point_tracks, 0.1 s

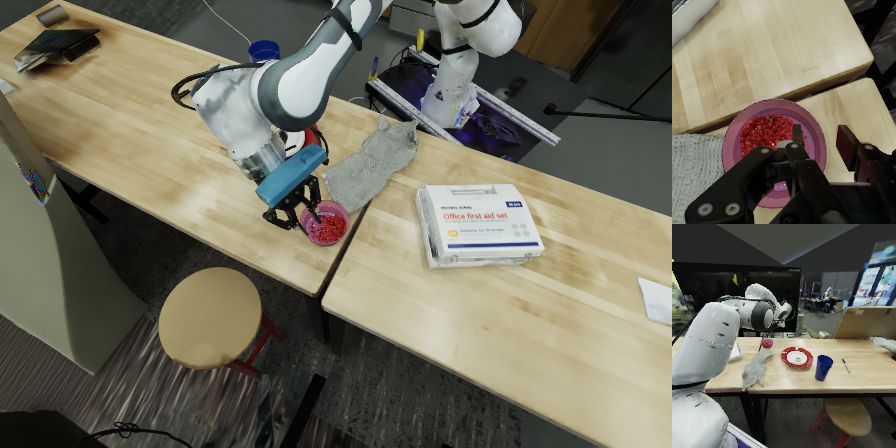R -57 1 710, 44 67 60, -71 67 -23, 35. Camera 724, 1 -48 -88
0: (280.3, 183.7, 0.638)
1: (319.1, 216.2, 0.716)
2: (300.8, 232.9, 0.704)

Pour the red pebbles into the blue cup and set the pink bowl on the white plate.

0: (270.4, 189.4, 0.639)
1: (312.2, 222.2, 0.710)
2: (292.5, 238.7, 0.702)
